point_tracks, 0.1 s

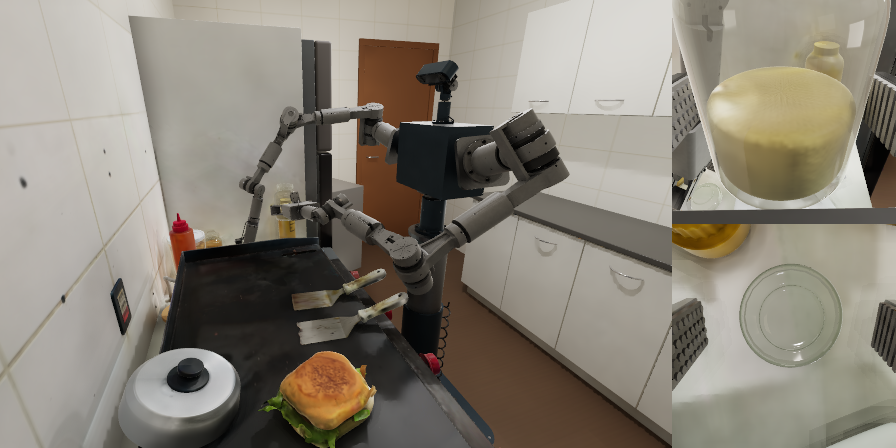R -372 170 1327, -26 92 29, -16 -34 93, 78. L -176 -64 1170, -42 -13 90, 90 -15 40, 78. Camera 657, 0 -94 -34
0: (249.9, 239.0, 1.291)
1: (243.2, 271.6, 1.281)
2: (245.7, 260.5, 1.372)
10: (297.6, 209.3, 1.063)
11: (299.8, 204.4, 1.190)
12: (273.5, 208.0, 1.150)

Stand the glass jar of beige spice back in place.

0: (249.2, 237.3, 1.288)
1: (242.6, 270.0, 1.277)
2: (245.3, 258.7, 1.370)
10: (297.6, 209.3, 1.063)
11: (294.6, 205.1, 1.182)
12: (279.1, 207.3, 1.159)
